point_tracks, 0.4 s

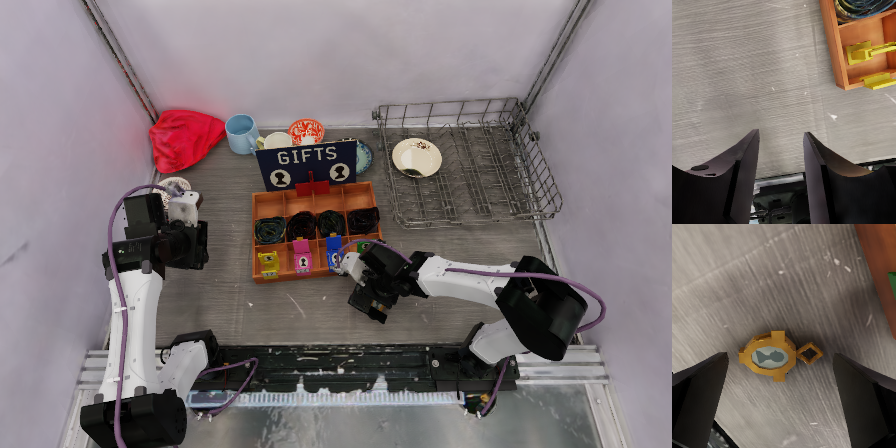R 105 188 988, -35 32 88, 40 -80 45, 84. L -310 67 871, 11 -9 99, 99 13 -9, 33. Camera 978, -2 -50 -87
0: (401.1, 290.3, 0.882)
1: (370.3, 317.3, 0.964)
2: (384.7, 280.8, 1.011)
10: (168.2, 264.1, 0.752)
11: (208.1, 255.7, 0.868)
12: (185.5, 252.4, 0.873)

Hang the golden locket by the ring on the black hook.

0: (399.9, 291.6, 0.889)
1: (369.3, 318.0, 0.972)
2: (383.7, 281.5, 1.018)
10: (168.2, 264.1, 0.752)
11: (208.1, 255.6, 0.868)
12: (185.7, 252.4, 0.873)
